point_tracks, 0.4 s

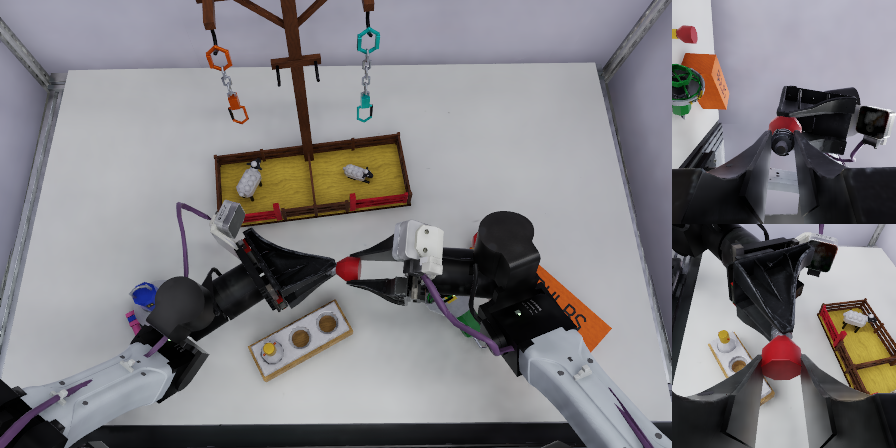R 29 60 696, -98 -6 17, 11 -96 26, 32. L -17 55 711, 83 -53 17, -9 -43 -90, 20. Camera 899, -2 -37 -93
0: (450.8, 276.9, 0.676)
1: (356.1, 288.9, 0.689)
2: (359.9, 250.4, 0.703)
10: (246.6, 314.4, 0.690)
11: (321.5, 259.1, 0.693)
12: (324.9, 270.1, 0.729)

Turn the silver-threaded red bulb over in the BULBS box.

0: (450.8, 276.9, 0.676)
1: (357.3, 277.0, 0.694)
2: (358.8, 262.1, 0.699)
10: (246.5, 314.4, 0.690)
11: (320.5, 256.0, 0.683)
12: (325.7, 272.8, 0.738)
